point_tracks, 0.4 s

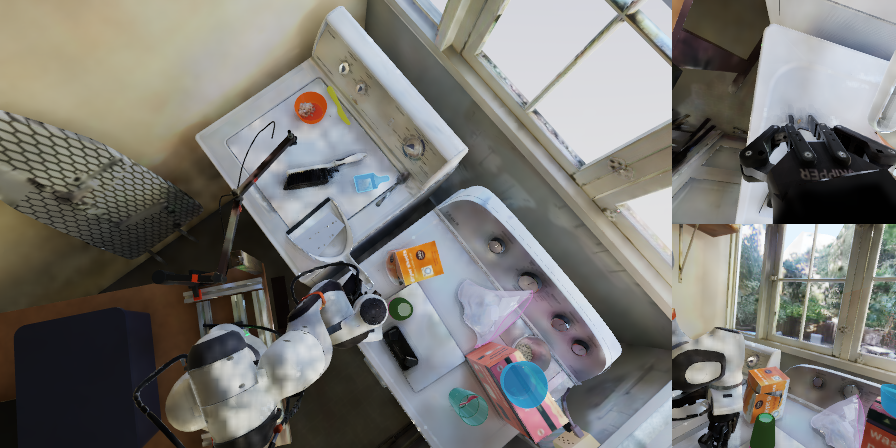R 92 284 1298, 0 20 98, 64 -76 16, 28. Camera 1345, 1 -20 -98
0: (366.2, 309.3, 1.180)
1: (359.0, 314.3, 1.294)
2: (367.9, 303.0, 1.302)

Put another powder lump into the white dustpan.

0: (366.2, 308.7, 1.187)
1: (358.9, 313.7, 1.301)
2: (367.8, 302.5, 1.308)
